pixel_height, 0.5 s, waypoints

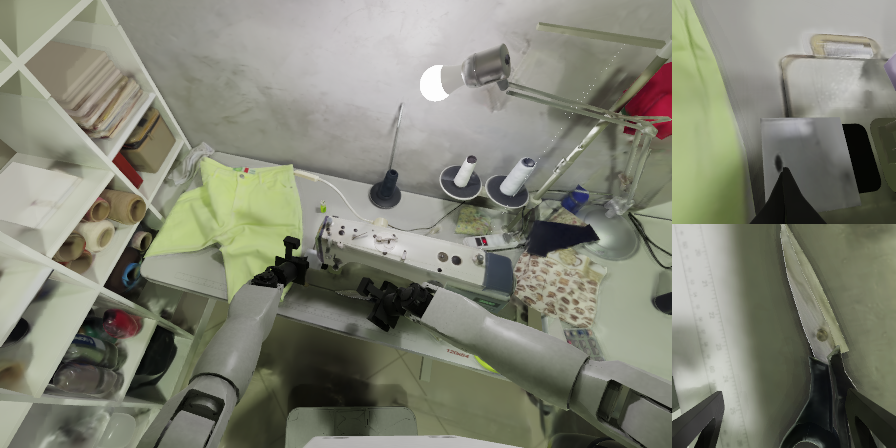R 114 947 268, -39 90 19, 46 1 89, 74. L -100 973 424, 41 64 65, 91 -21 -37, 0. Base. Head 0 60. Camera 990, 0 87 50, 100 0 0

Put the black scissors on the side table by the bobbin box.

R377308026497500498501 L303258035500499501500 B500500500
